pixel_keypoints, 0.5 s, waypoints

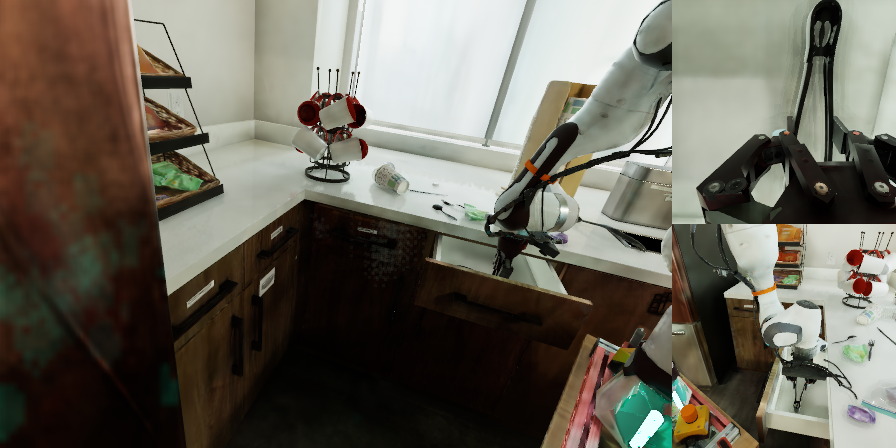R 479 175 968, -11 90 43, -33 37 -87, 41. Camera 389, 12 -90 -42

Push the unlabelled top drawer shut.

R675520491659564498662583483
